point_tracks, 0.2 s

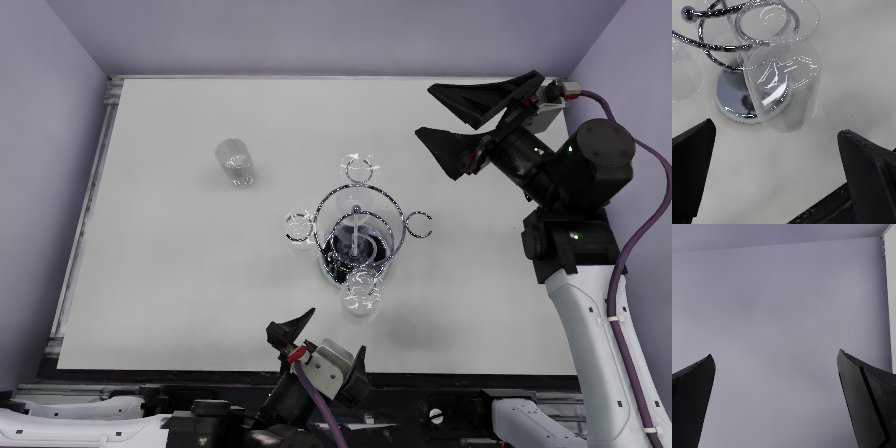R 131 -145 533, -64 -72 29, 1 37 93, 86. L -2 160 596, 51 -68 52, 84 51 -16, 86. Camera 850, -1 -35 -94
0: (505.3, 175.7, 0.499)
1: (445.9, 85.3, 0.484)
2: (427.9, 136.1, 0.583)
10: (287.3, 409.3, 0.533)
11: (365.4, 354.0, 0.587)
12: (304.4, 314.0, 0.604)

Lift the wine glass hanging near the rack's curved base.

0: (505.2, 175.6, 0.499)
1: (445.8, 85.3, 0.484)
2: (427.9, 136.0, 0.583)
10: (304.1, 396.0, 0.561)
11: (376.1, 339.4, 0.609)
12: (314.5, 305.5, 0.631)
